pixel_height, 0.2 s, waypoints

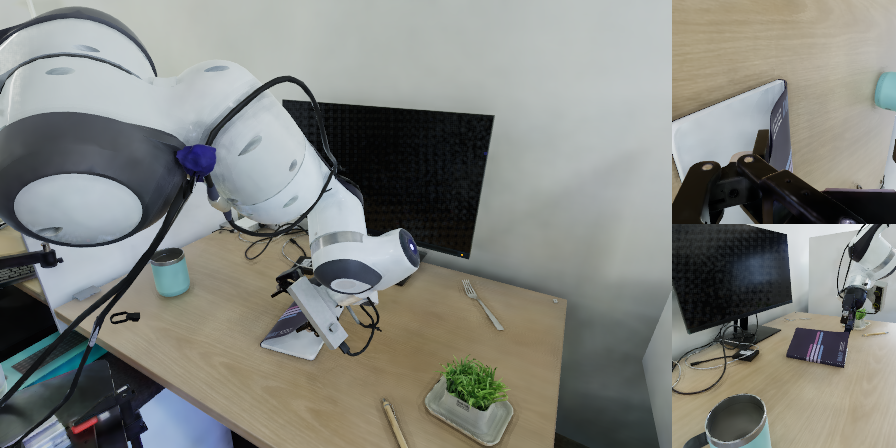R -114 513 676, -68 64 35, -57 -77 30, 88. Camera 620, 0 41 91, 100 1 0

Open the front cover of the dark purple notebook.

R271302118481492457466
